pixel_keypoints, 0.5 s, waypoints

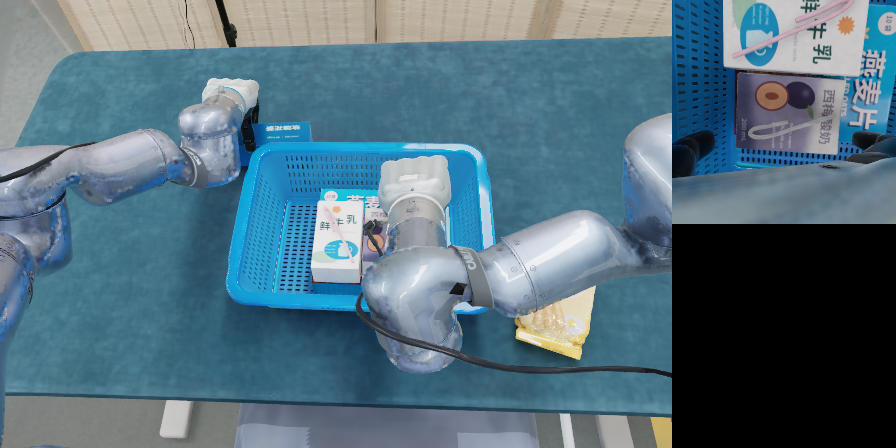R 84 3 690, -14 55 82, 1 -83 55, 97, tips -12 73 136, -19 156 139, -24 80 87, -36 83 68, -53 81 63. L -140 -144 883, 25 57 78, -4 -80 60, 46, tips 3 90 122, 19 130 142, 23 75 89, 35 81 71, 51 82 61. Camera 712, -7 -54 -84

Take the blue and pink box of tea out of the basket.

R578420506553565502554450507t500500500i500500500 L388302516419359519417408509t500498502i500502500
